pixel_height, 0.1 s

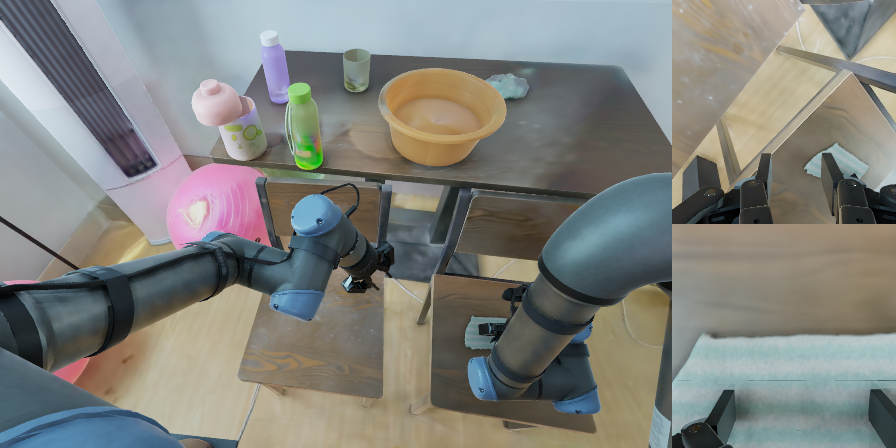R 419 918 277, 1 97 23, 100 1 -8, 87. L 77 686 333, 42 90 6, 73 -38 57, 36. Camera 923, -3 81 58, 100 4 0

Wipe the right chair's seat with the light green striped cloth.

R501339003496501501500 L381279237500500500503
